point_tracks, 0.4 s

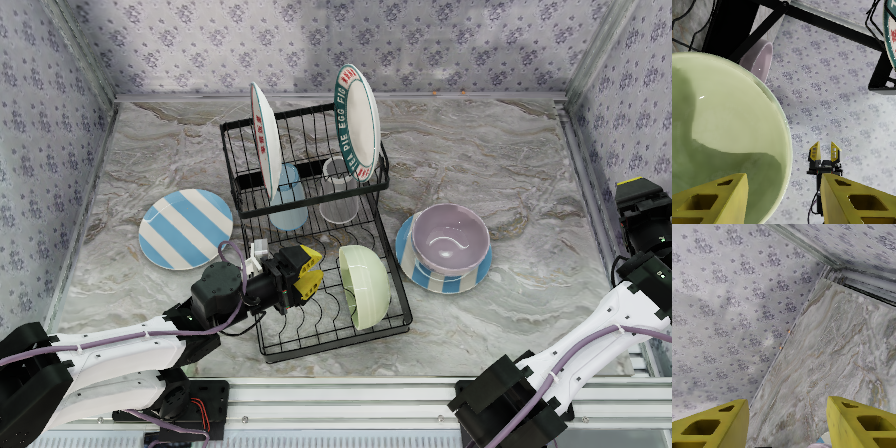R 456 -41 777, 10 -64 76, 46 70 54, 38. L -35 73 868, 84 -37 40, -5 -78 -62, 34. Camera 947, -1 -51 -86
0: (661.0, 250.5, 0.686)
1: (627.9, 183.4, 0.761)
2: (633.5, 210.8, 0.792)
10: (253.3, 296.4, 0.820)
11: (314.8, 254.9, 0.851)
12: (317.2, 277.5, 0.884)

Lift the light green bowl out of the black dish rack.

0: (660.9, 250.5, 0.686)
1: (627.8, 183.5, 0.761)
2: (633.3, 210.8, 0.792)
10: (266.1, 290.0, 0.826)
11: (326.4, 243.3, 0.848)
12: (329.4, 277.3, 0.897)
